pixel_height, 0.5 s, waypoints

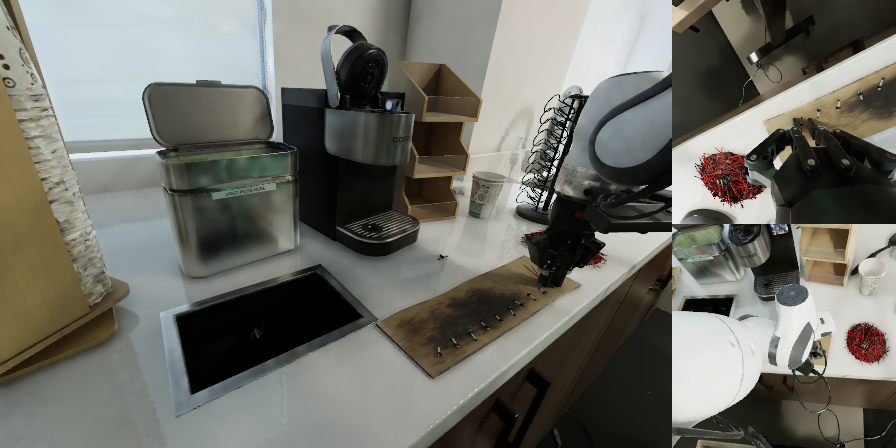R 419 312 462, 1 100 0, -100 1 -9, 23. Camera 331, 2 42 91, 100 -4 0

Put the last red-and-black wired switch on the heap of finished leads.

R552279021500500501501
